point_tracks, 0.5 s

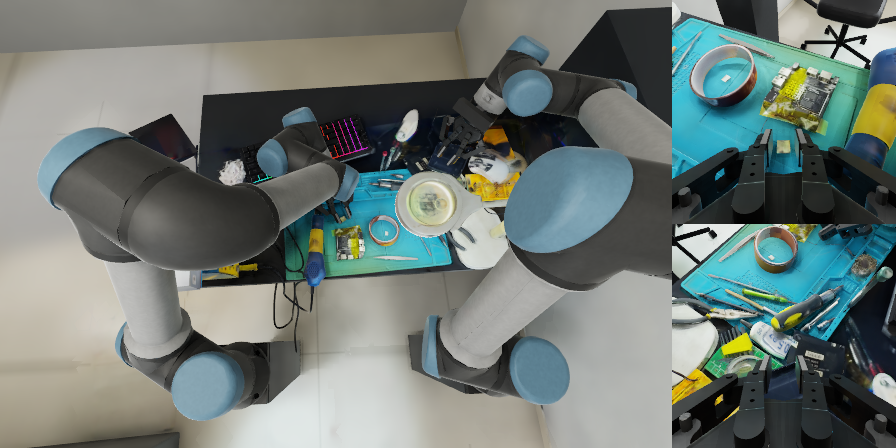R 300 -185 885, -35 61 71, -68 -69 25, 26. L 17 -26 929, 38 80 47, -86 49 -15, 24. Camera 898, -2 -32 -95
0: (477.1, 117.8, 0.799)
1: (454.4, 160.6, 0.879)
2: (441.3, 149.7, 0.891)
10: (325.3, 177.9, 0.872)
11: (335.4, 218.5, 0.926)
12: (348.6, 210.9, 0.932)

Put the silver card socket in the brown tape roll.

10: (326.4, 179.6, 0.876)
11: (336.7, 219.7, 0.929)
12: (349.1, 212.6, 0.936)
